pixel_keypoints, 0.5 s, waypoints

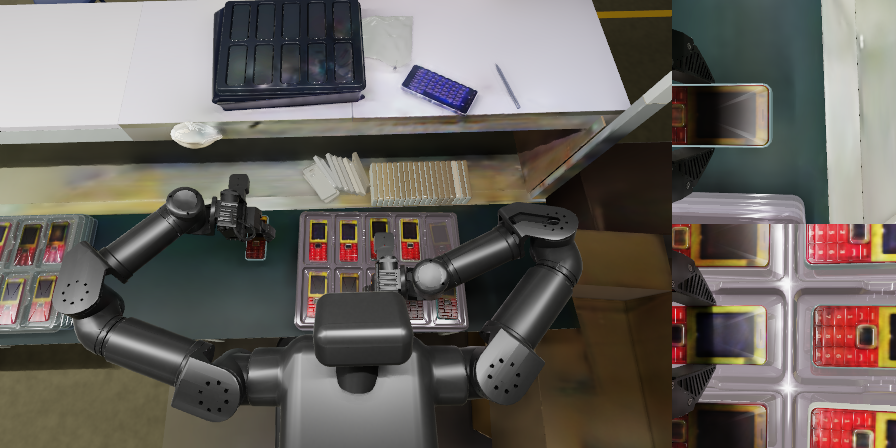R 131 206 1058, 1 35 94, 100 0 -1, 55. L -234 41 1083, 1 35 94, 100 0 -1, 60. Camera 1144, -1 -35 -94

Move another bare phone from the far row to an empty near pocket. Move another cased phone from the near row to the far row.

R551594492531605493561605493 L412500500432521500411521500
